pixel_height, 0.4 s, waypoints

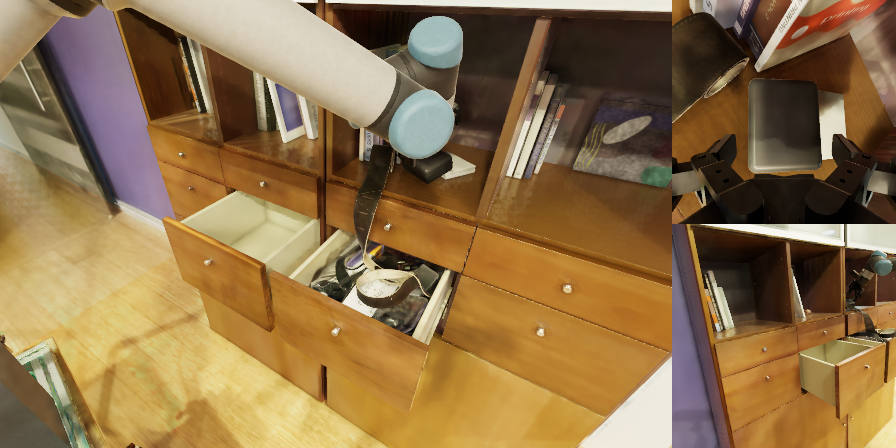R 210 281 694, 23 80 55, 80 -48 37, 85. Camera 708, 1 57 82, 100 -1 0

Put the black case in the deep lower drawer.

R427154411495500500500
